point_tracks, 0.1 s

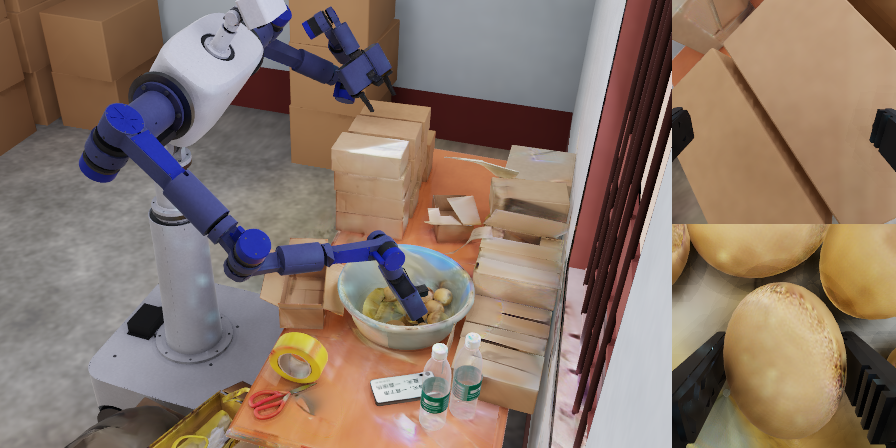R 206 232 1904, 39 68 62, 34 52 -78, 44. L 135 -370 2208, 51 79 33, -74 60 -29, 82. Camera 1293, 0 -83 -56
0: (400.7, 285.2, 1.829)
1: (410.9, 306.8, 1.929)
2: (421.6, 322.3, 1.879)
10: (361.4, 65.0, 2.168)
11: (368.9, 109.3, 2.193)
12: (393.7, 90.5, 2.223)

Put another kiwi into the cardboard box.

0: (400.1, 283.7, 1.826)
1: (410.9, 306.1, 1.924)
2: (420.6, 320.3, 1.878)
10: (361.4, 65.0, 2.168)
11: (369.0, 109.3, 2.194)
12: (393.7, 90.5, 2.224)
